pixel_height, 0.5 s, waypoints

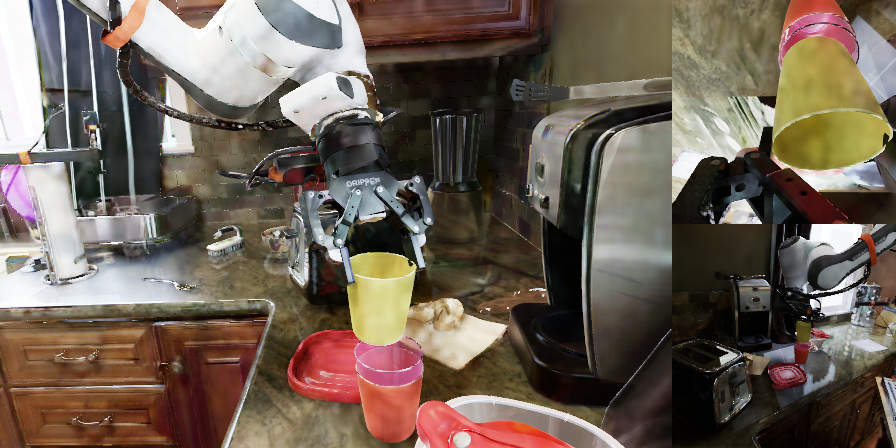R 41 170 404, 17 87 -47, 94 -1 34, 77. Camera 365, -1 27 96, 100 5 0

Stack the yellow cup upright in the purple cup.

R394281191497501496460
